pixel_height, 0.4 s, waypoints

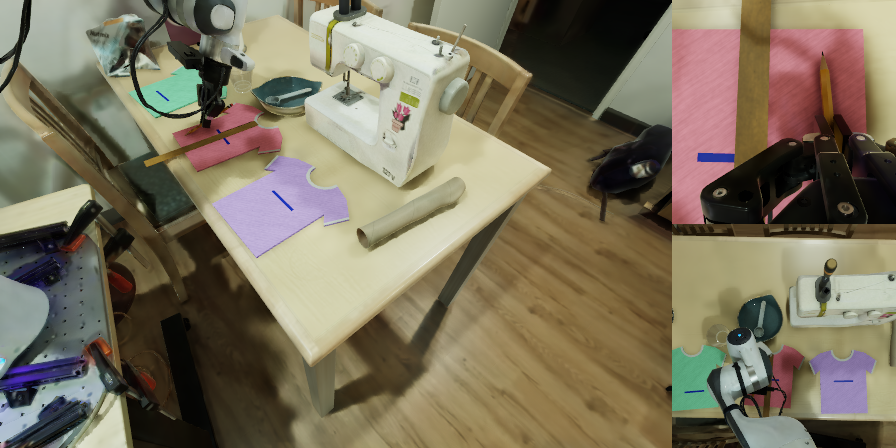R -353 528 778, -36 88 -31, -60 4 80, 7. Camera 552, 1 78 62, 100 -1 0

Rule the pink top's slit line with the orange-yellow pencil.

R206119024502502504493
